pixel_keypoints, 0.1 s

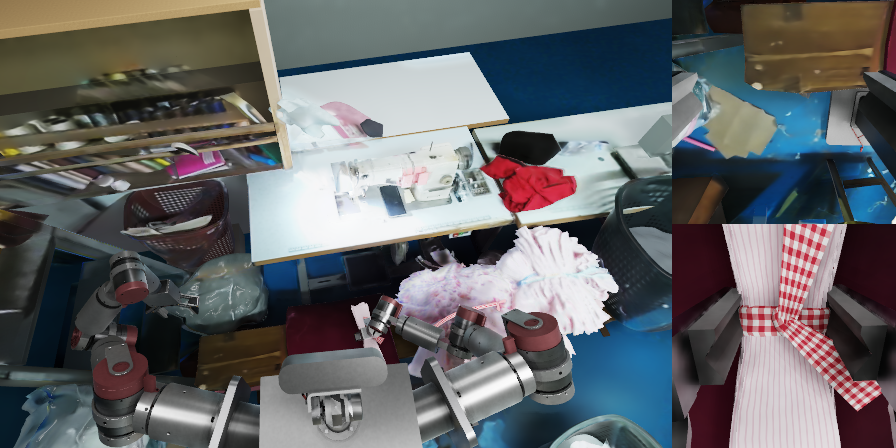R 127 447 1529, -2 34 94, 97 -24 11, 42. L -479 279 1179, 4 55 84, 99 -12 3, 82. Camera 1279, -3 -53 -85

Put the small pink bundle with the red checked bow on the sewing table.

R534661500529666501533664498 L331611500
